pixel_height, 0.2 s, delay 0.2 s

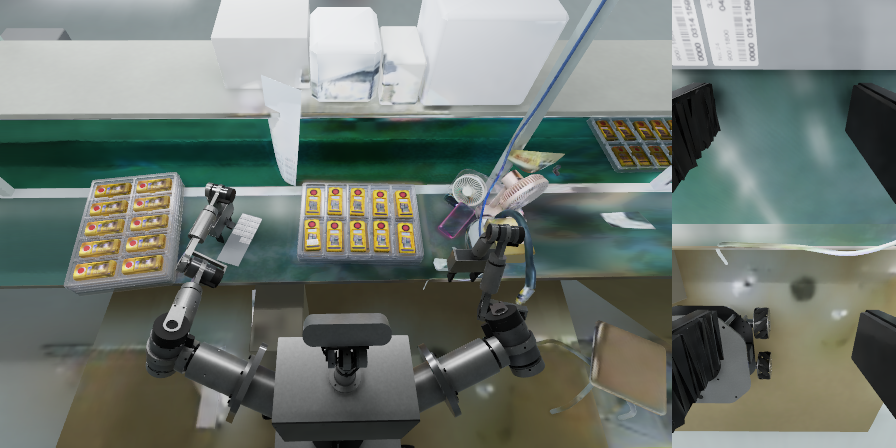R 463 1182 523, 0 100 -4, 100 0 3, 72. L -446 1290 768, -8 100 3, -30 0 -95, 72. Camera 1315, 1 85 53, 100 -1 0

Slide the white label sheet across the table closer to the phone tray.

R462276133500500500500 L225232022500500500500
